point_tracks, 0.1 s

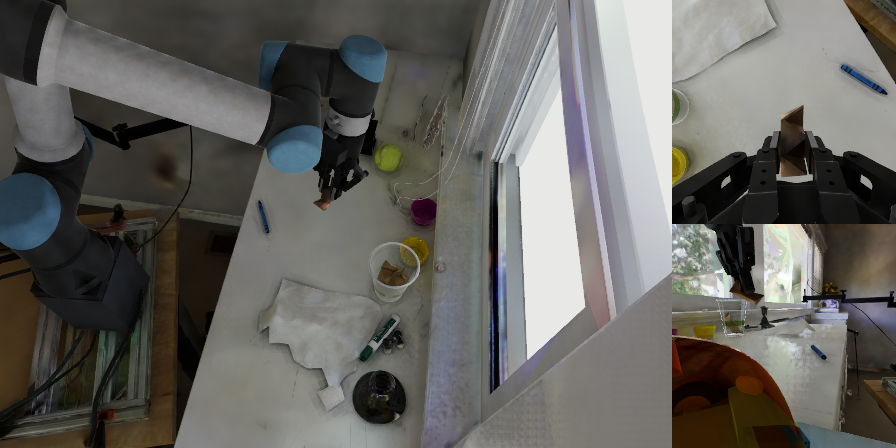R -11 -71 983, -19 66 72, -76 -56 32, 21. Camera 933, 0 -52 -85
0: (342.5, 139.3, 0.896)
1: (338.3, 193.1, 0.977)
2: (322.5, 181.9, 0.990)

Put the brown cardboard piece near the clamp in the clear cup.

0: (366.3, 175.6, 0.791)
1: (369.9, 215.8, 0.893)
2: (360.9, 209.8, 0.900)
